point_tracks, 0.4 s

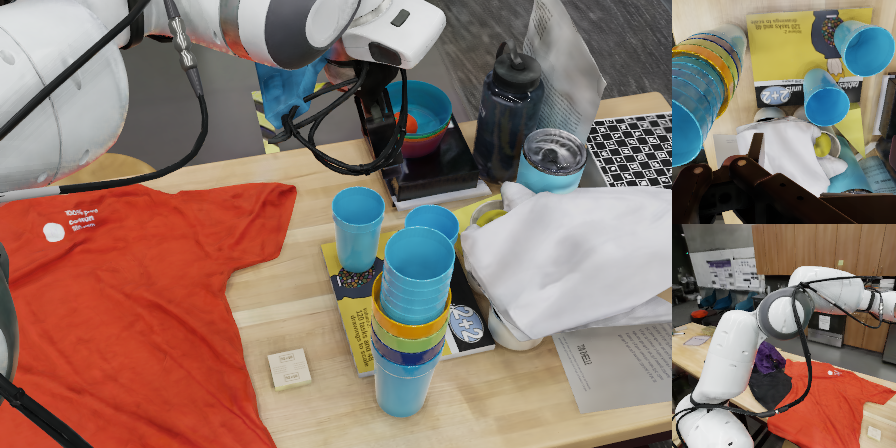R 53 -86 928, 21 60 77, -17 -76 63, 88. Camera 983, 0 -65 -76
0: (363.6, 66.5, 0.835)
1: (394.0, 182.0, 0.894)
2: (374.4, 114.2, 0.962)

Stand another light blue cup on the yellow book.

0: (382.4, 99.8, 0.777)
1: (413.3, 222.2, 0.834)
2: (389.1, 148.0, 0.904)
